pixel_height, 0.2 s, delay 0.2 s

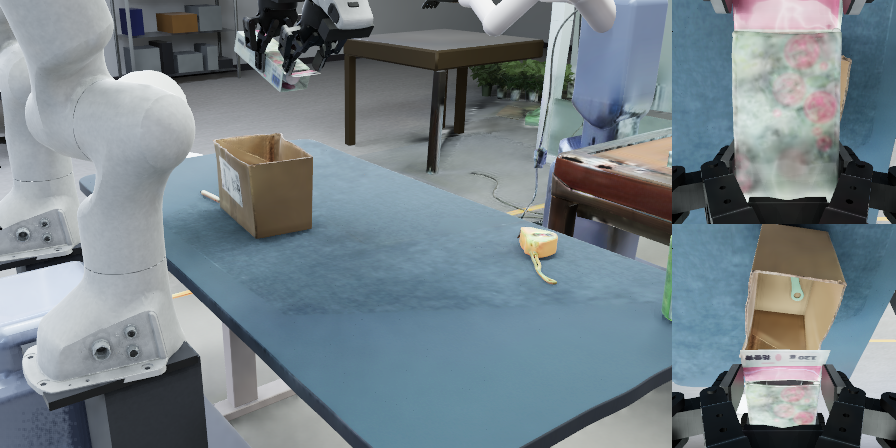R -61 188 1319, -33 80 50, -83 1 -56, 53. L -119 196 1404, -8 99 12, -82 1 -57, 56. Camera 539, 0 36 93, 100 1 0

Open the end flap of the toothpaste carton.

R304064351499499500490 L275064340500499501460
